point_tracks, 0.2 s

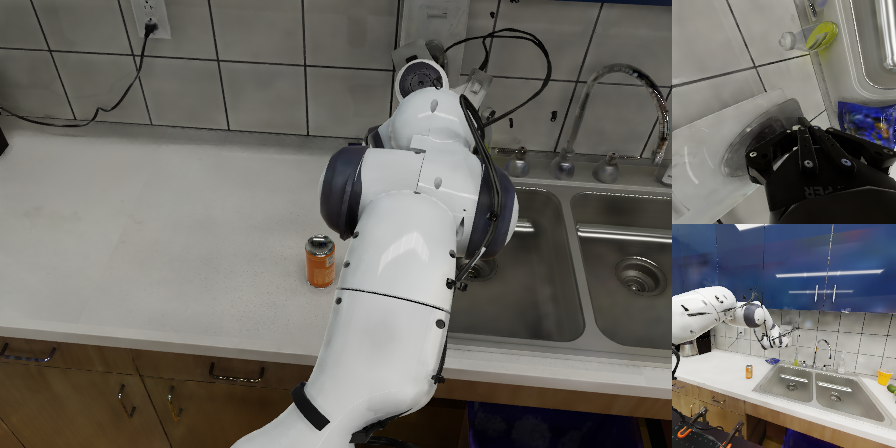R 188 -272 1316, 16 -15 97, -40 89 21, 0. Camera 1177, 0 -69 -72
0: (424.0, 91.4, 1.199)
1: (427.6, 90.2, 1.314)
2: (423.5, 99.1, 1.318)

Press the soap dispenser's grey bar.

0: (425.2, 89.9, 1.203)
1: (429.1, 88.7, 1.318)
2: (424.9, 97.6, 1.322)
